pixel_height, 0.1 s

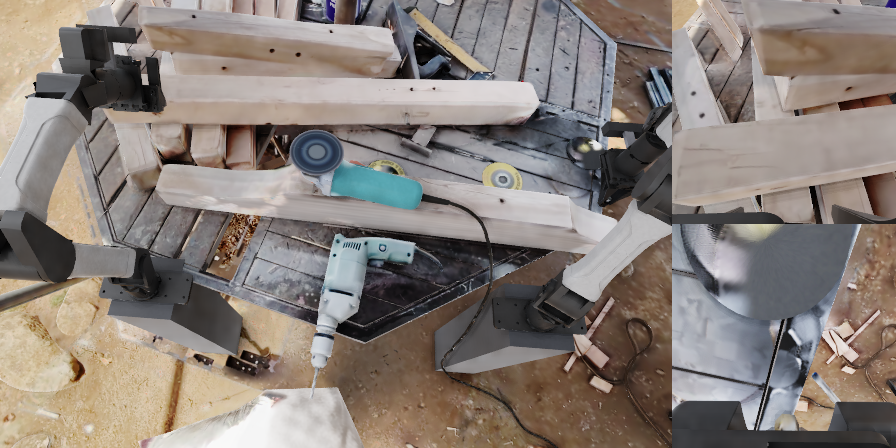R 675 884 459, 0 100 -1, 100 0 -8, 20. L -394 687 584, 4 67 74, 100 1 -6, 74. Camera 901, 1 91 41, 100 -1 0

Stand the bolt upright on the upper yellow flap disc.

R608188066501498500494 L145102214
